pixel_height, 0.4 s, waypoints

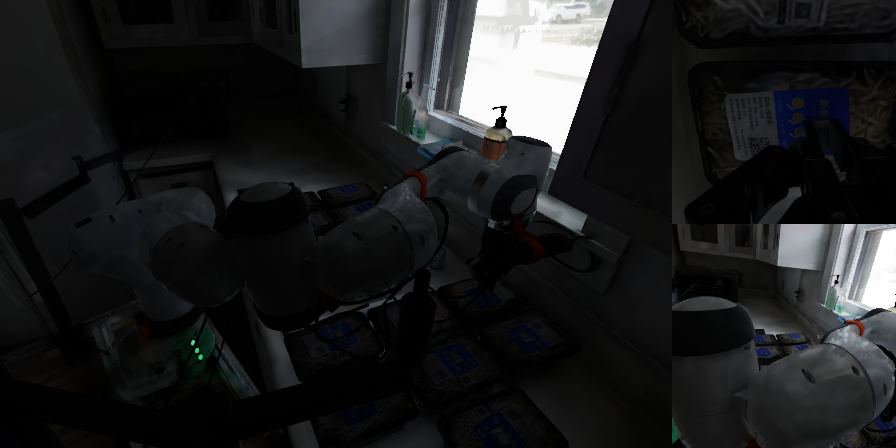R 342 562 631, -1 100 0, -93 -1 -37, 16. Camera 673, 0 53 85, 100 0 0

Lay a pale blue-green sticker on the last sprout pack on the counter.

R486290098500500500485
